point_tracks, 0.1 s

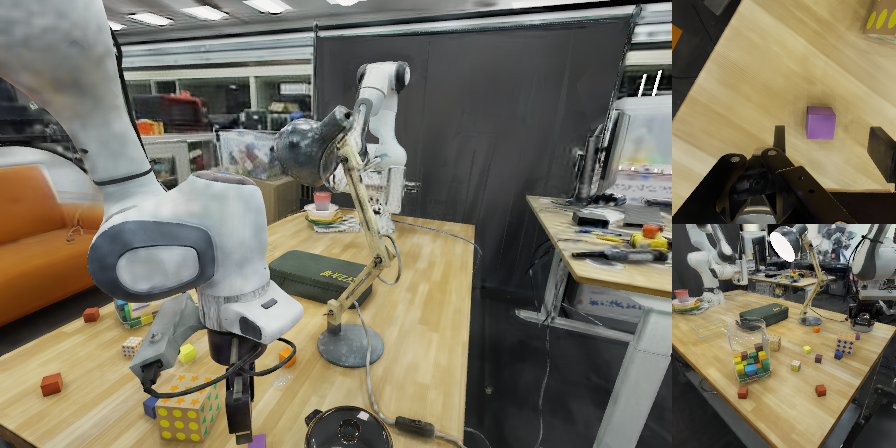R -131 276 474, -2 96 29, -21 -29 93, 62. Camera 490, 2 -95 -30
0: (239.8, 345.0, 0.440)
1: (243.5, 442.1, 0.436)
2: (246.0, 394.4, 0.513)

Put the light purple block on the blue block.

0: (243.1, 345.1, 0.441)
1: (247.4, 441.1, 0.439)
2: (249.3, 393.7, 0.515)
